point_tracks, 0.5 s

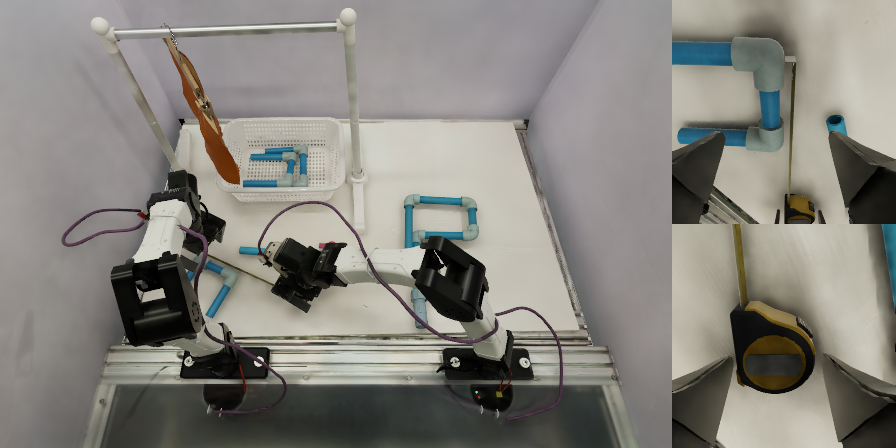R -79 170 989, -39 28 87, 43 -79 45, 73. L -324 72 971, -23 40 89, 40 -79 46, 85. Camera 967, 0 -49 -87
0: (322.2, 283.6, 0.884)
1: (296.5, 306.7, 0.968)
2: (313.5, 275.1, 1.010)
10: (203.2, 234.9, 0.864)
11: (217.9, 236.0, 0.995)
12: (194.6, 270.7, 0.946)

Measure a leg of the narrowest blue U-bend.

0: (322.2, 283.6, 0.884)
1: (300.6, 299.1, 0.978)
2: (309.7, 282.3, 1.000)
10: (203.2, 234.9, 0.864)
11: (218.0, 235.9, 0.995)
12: (194.6, 270.8, 0.946)
